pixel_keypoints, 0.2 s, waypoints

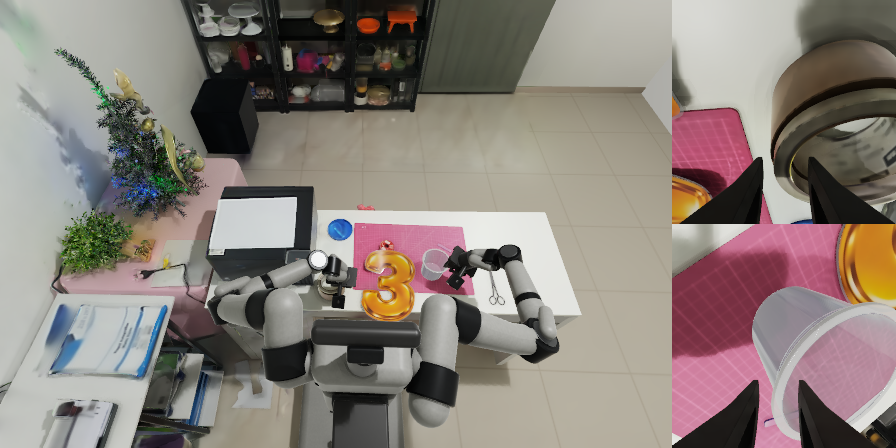R 405 155 1263, -33 33 88, -78 -63 -6, 23. L 23 207 1267, 4 37 93, -99 -10 9, 26. Camera 1232, -2 -56 -83

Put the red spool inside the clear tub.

R634552501616571501605558500 L505573500501584500512587500
